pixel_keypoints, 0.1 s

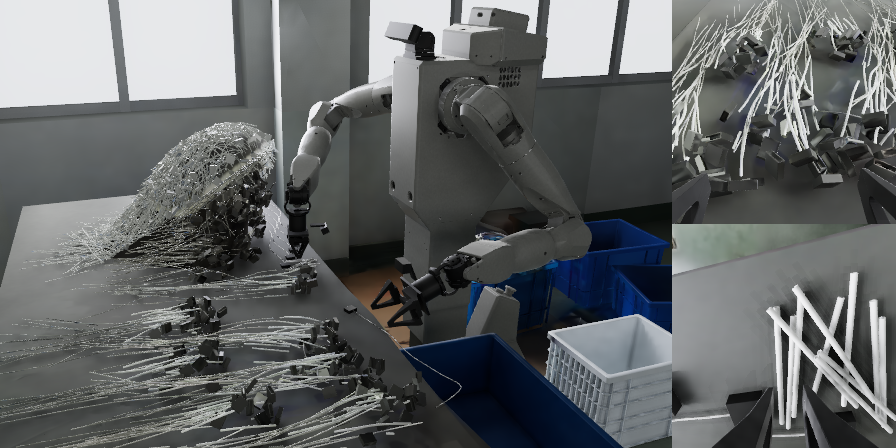R -127 102 2187, 0 94 34, 12 34 -93, 18. L 112 211 1537, -86 47 -18, -35 -30 88, 89. Camera 872, 0 -94 -34

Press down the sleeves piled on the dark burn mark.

R462497501462544503464551498 L590597500
